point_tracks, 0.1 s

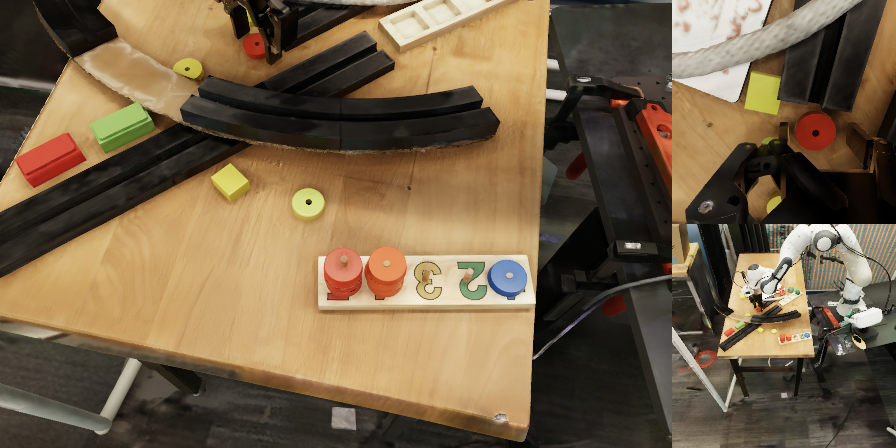R -98 -229 712, 1 43 90, 71 64 -31, 54. Camera 544, 0 -46 -89
0: (243.7, -38.9, 0.604)
1: (239.3, 27.0, 0.724)
2: (278.1, 58.3, 0.701)

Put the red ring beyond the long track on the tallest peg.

0: (241.8, -39.4, 0.605)
1: (236.6, 28.6, 0.724)
2: (275.9, 59.3, 0.700)
